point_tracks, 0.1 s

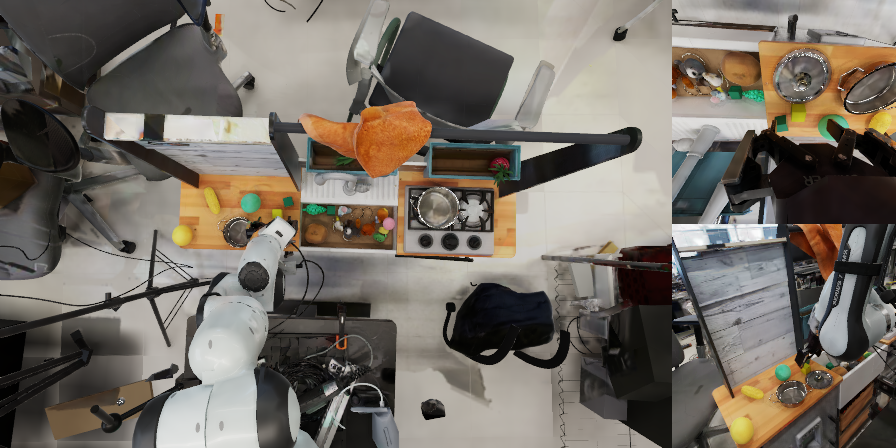R -190 -14 1063, -2 -39 92, -100 3 -1, 88. Camera 1123, 1 -5 -100
0: (269.3, 235.6, 0.952)
1: (292.6, 219.0, 1.064)
2: (258.1, 220.0, 1.062)

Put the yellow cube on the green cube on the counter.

0: (269.8, 234.6, 0.961)
1: (286.6, 218.4, 1.072)
2: (264.9, 219.1, 1.071)
